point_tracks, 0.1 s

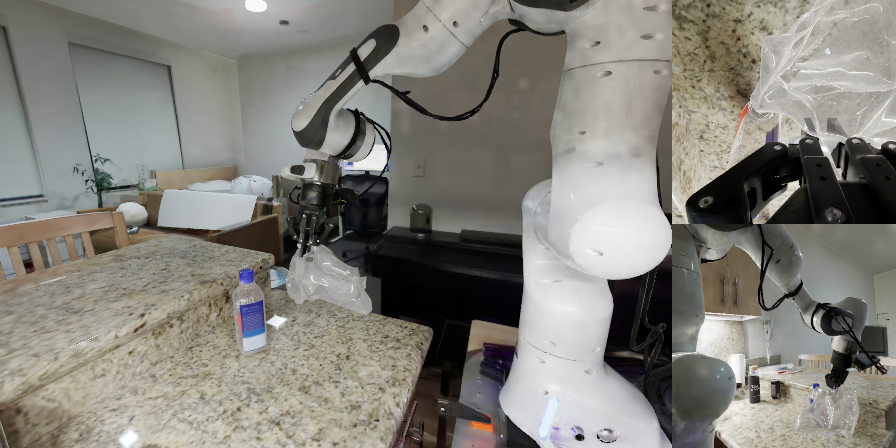R -69 74 729, -16 99 -3, 88 13 -45, 15. Camera 315, -1 -97 -24
0: (315.0, 204.9, 0.733)
1: (300.3, 254.3, 0.737)
2: (312.8, 256.9, 0.721)

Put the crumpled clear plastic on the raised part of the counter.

0: (306.0, 176.4, 0.732)
1: (293.7, 226.2, 0.737)
2: (299.9, 227.4, 0.725)
